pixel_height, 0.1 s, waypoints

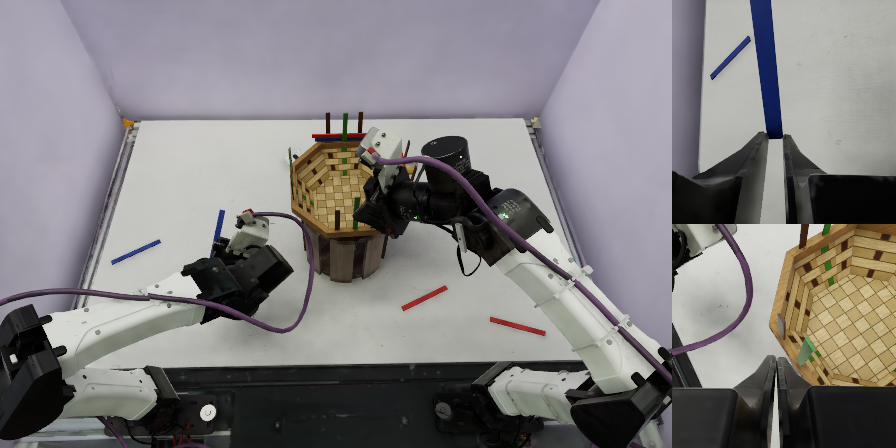R 42 600 414, -79 46 41, 47 2 88, 0. L -229 775 409, -39 49 78, 82 58 4, 10. Camera 927, 1 84 55, 100 -1 0

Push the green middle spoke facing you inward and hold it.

R360213328501499499500 L210241220517530533490
